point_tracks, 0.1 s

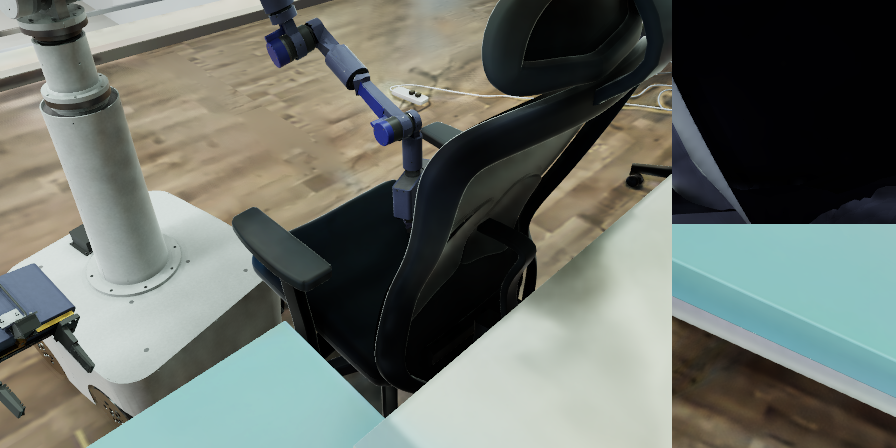R -333 186 618, 73 66 -17, -48 31 -82, 82. L 199 -3 1345, 10 80 59, -47 56 -68, 43. Camera 1353, 0 -77 -64
0: (-10.6, 311.7, 0.639)
1: (89.6, 359.8, 0.660)
2: (9.0, 408.6, 0.576)
10: (412.9, 183.1, 1.275)
11: (409.0, 229.9, 1.324)
12: (418.2, 216.0, 1.367)

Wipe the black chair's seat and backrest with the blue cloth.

0: (-9.7, 311.7, 0.641)
1: (90.2, 359.7, 0.662)
2: (10.0, 408.4, 0.578)
10: (409.1, 181.0, 1.283)
11: (406.0, 225.9, 1.338)
12: (413.2, 215.1, 1.372)
